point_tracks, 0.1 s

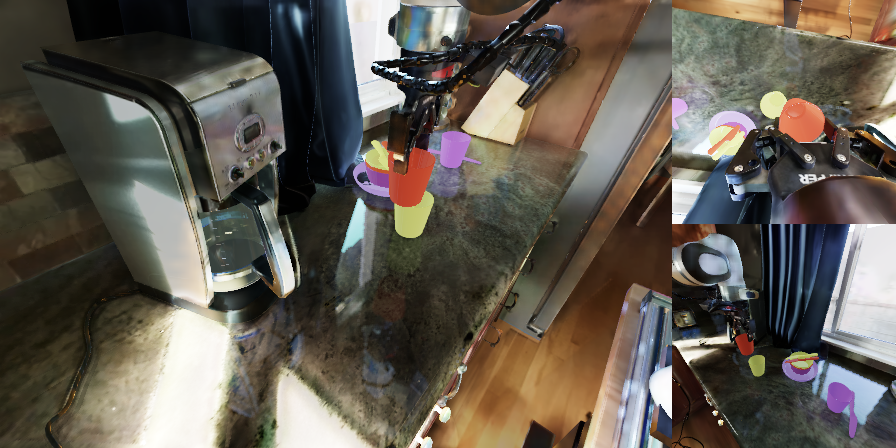R 124 -105 540, 1 78 63, -57 52 -64, 76. Camera 426, 0 -80 -60
0: (422.7, 85.2, 0.464)
1: (422.5, 150.1, 0.570)
2: (398.1, 173.1, 0.509)

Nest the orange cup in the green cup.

0: (427.9, 74.9, 0.480)
1: (421.9, 145.4, 0.571)
2: (408.9, 157.0, 0.533)
